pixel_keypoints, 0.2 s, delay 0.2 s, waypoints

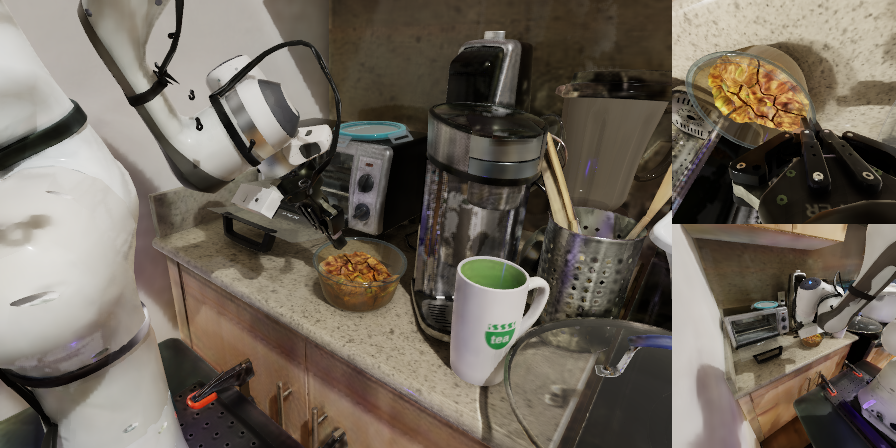R 3 31 763, 48 76 44, -53 -16 84, 6. Camera 407, 0 -92 -40

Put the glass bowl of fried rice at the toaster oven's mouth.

R439385486480464501473463493
